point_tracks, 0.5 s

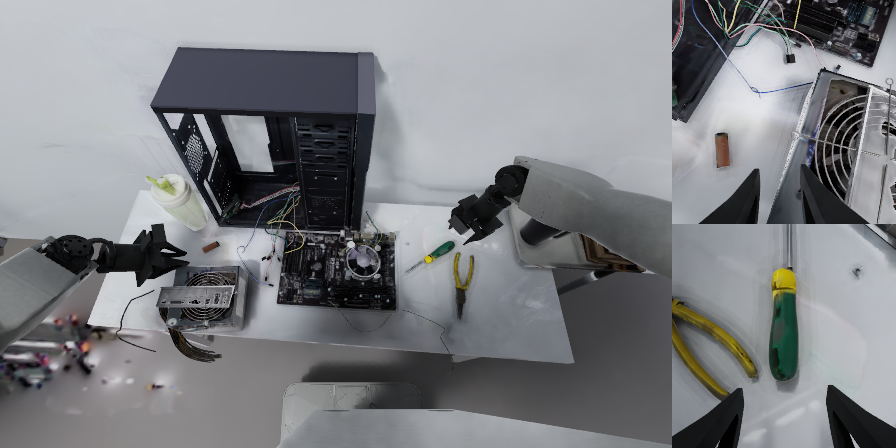R 321 25 860, -29 59 76, -54 -75 37, 52. L -356 81 767, 63 10 77, 37 83 -42, 25. Base. Head 0 64. Camera 864, 0 -45 -89
0: (489.7, 204.7, 0.769)
1: (469.5, 244.5, 0.847)
2: (450.7, 223.4, 0.874)
10: (123.9, 257.7, 0.675)
11: (184.0, 267.5, 0.758)
12: (180.5, 250.5, 0.777)
base: (0.000, 0.000, 0.000)
head: (0.000, 1.110)

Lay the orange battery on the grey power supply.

0: (489.7, 204.7, 0.769)
1: (469.4, 244.5, 0.847)
2: (450.7, 223.4, 0.873)
10: (126.8, 245.3, 0.731)
11: (185.2, 251.2, 0.802)
12: (183.4, 239.0, 0.817)
